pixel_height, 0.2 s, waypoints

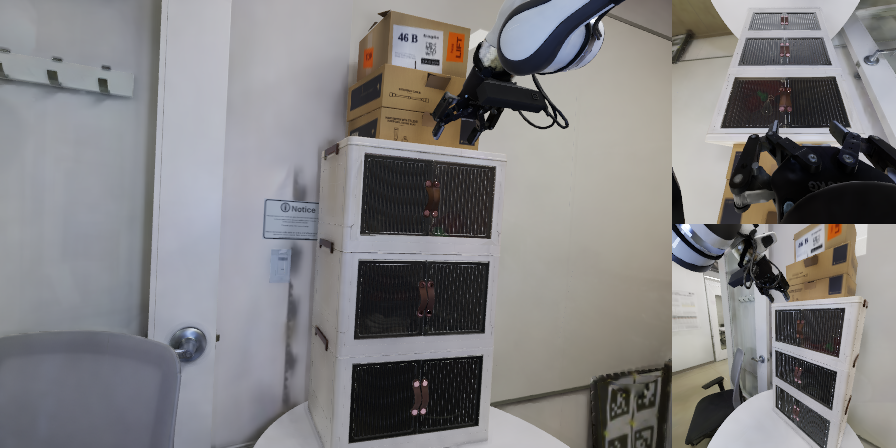R 256 -182 834, -19 68 70, -96 0 -27, 87. Camera 629, 0 3 100, 100 -5 0

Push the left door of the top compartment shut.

done
